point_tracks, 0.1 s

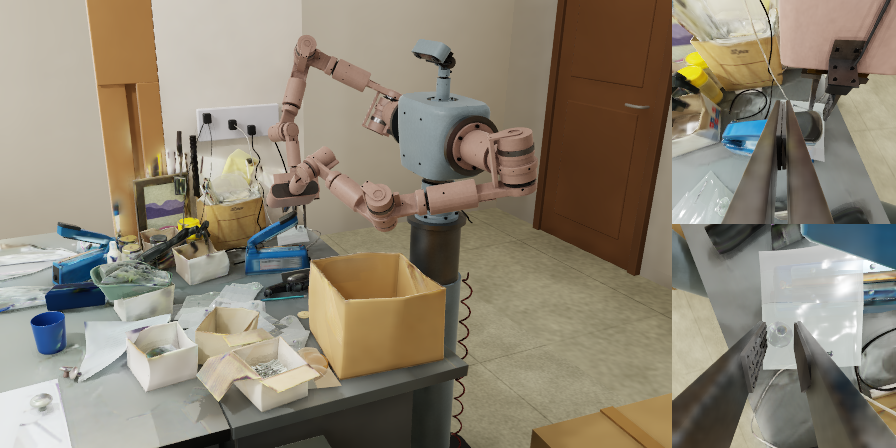R -122 4 2219, 10 99 7, -99 10 -9, 23. L -168 -53 2113, -25 28 93, 95 -12 30, 0. Camera 899, 0 -94 -34
0: (297.1, 190.3, 2.210)
1: (306.9, 224.5, 2.221)
2: (294.3, 225.7, 2.217)
10: (291.5, 195.8, 2.002)
11: (287.5, 207.3, 2.116)
12: (281.6, 208.0, 2.110)

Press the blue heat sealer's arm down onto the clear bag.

0: (304.3, 183.8, 2.202)
1: (312.6, 217.9, 2.219)
2: (306.8, 218.8, 2.217)
10: (287.7, 189.0, 1.967)
11: (282.2, 202.4, 2.078)
12: (276.3, 203.2, 2.071)
